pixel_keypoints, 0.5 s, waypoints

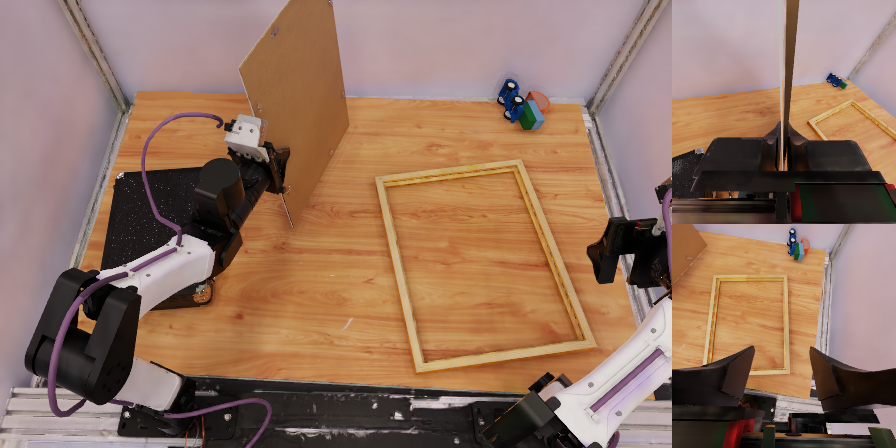R 430 33 775, -7 -48 87, 100 -9 3, 89. L -96 -132 932, 39 -77 50, 91 26 -31, 6. Camera 950, -2 -52 -86

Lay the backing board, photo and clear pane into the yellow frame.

R836604500748538500822528500 L416451466454371456443368457
